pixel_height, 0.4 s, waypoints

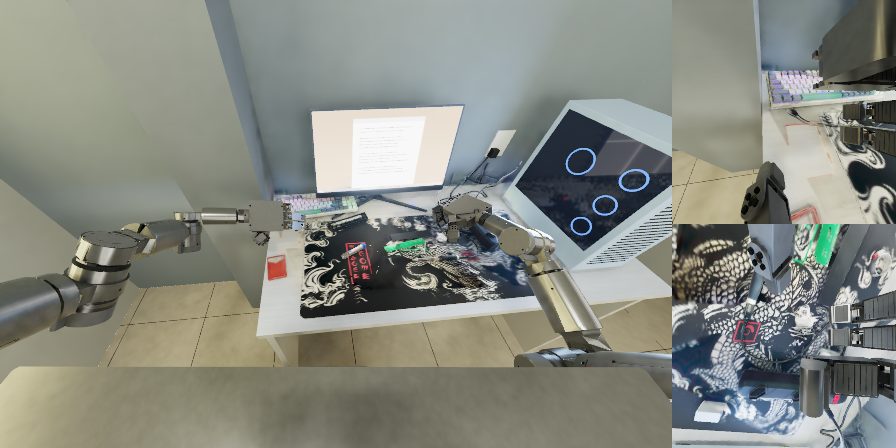R 416 610 551, 11 99 -7, -15 -5 -99, 64, tips -59 -56 143, -77 -129 143, -53 -148 141, -6 -90 64. L -198 611 556, -22 90 38, 82 -4 57, 93, tips -60 63 142, -80 166 130, -58 193 128, -11 105 32. Base. Camera 686, 1 72 69, 100 -1 0

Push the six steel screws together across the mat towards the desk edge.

R456231075495503495497t500497498i502503499m502504499 L280229075499500499502t500501500i500500500m500500500r500500500 B500500500
